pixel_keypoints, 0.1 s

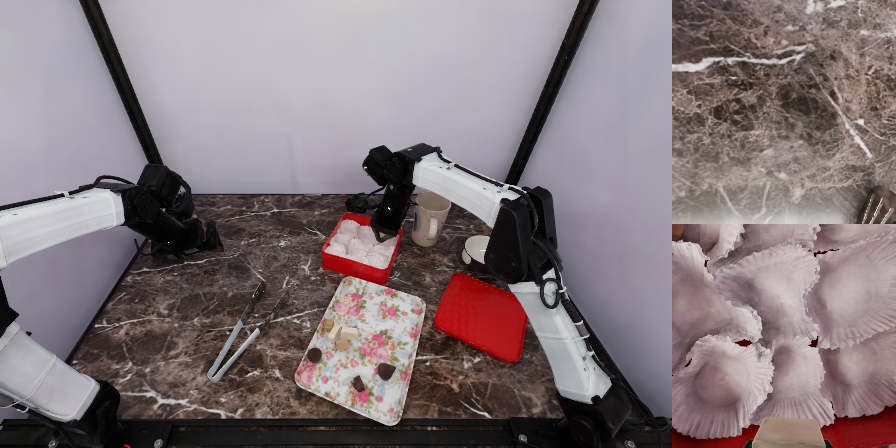R 119 27 820, -10 61 79, 46 -67 58, 26. L -313 67 741, 19 43 88, 96 -28 -6, 95. Camera 658, 0 -76 -65

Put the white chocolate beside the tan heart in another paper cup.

R557482545545534543549520535 L331511500
